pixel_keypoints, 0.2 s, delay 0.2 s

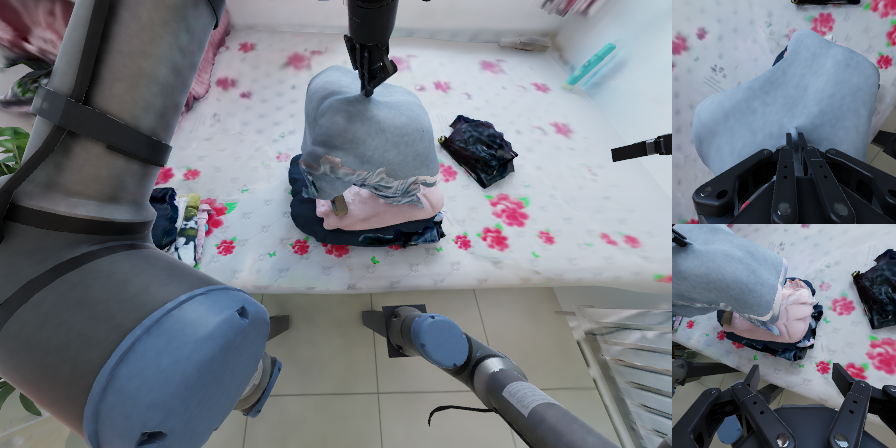R 480 -120 315, -34 2 94, 91 -24 34, 88. L 70 -301 421, 10 18 98, 58 79 -21, 9. Camera 761, 3 -40 -92

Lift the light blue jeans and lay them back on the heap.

R911331500770400499796388500 L532168413533283442527273437
